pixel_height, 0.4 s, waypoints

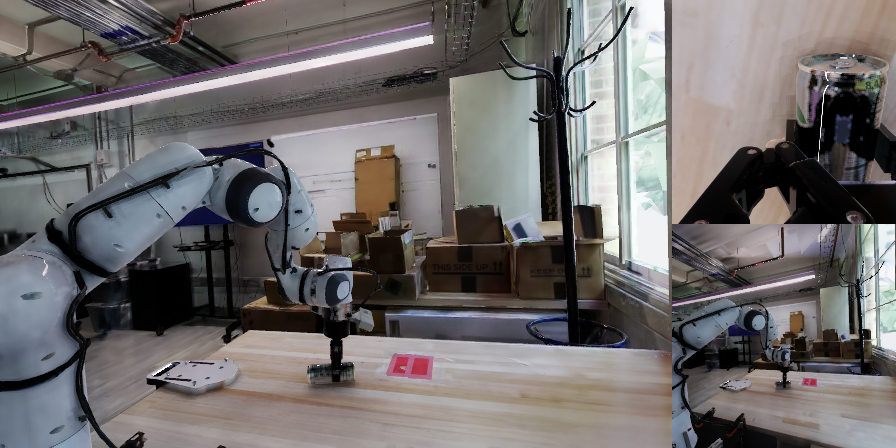R -31 478 990, -7 100 -1, -1 -1 -100, 53. Camera 501, 0 5 100, 100 7 0

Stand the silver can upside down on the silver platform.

R333358070501511493460
